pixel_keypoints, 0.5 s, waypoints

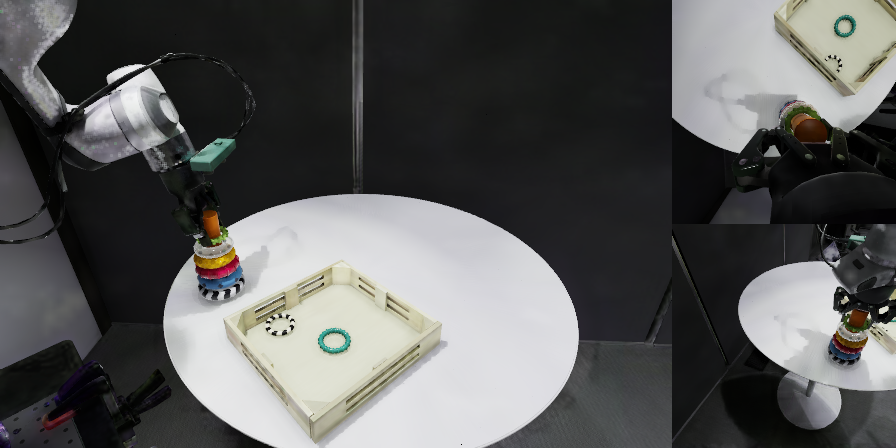R -261 23 841, 31 85 43, -11 49 -87, 64. Camera 568, -2 -87 -49

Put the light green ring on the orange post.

R352442500386499509368536489
